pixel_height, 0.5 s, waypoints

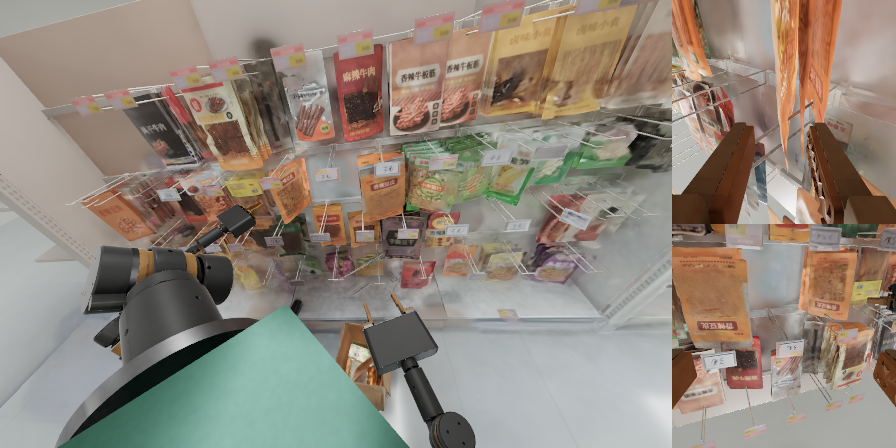R 32 557 340, -26 -5 96, -97 1 -26, 72. L -379 458 748, 73 -9 68, -68 0 73, 20. Base. Head 49 43. Camera 1356, -10 62 78, 99 16 0

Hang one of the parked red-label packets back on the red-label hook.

L277195905499496499501 B500500500 E500500
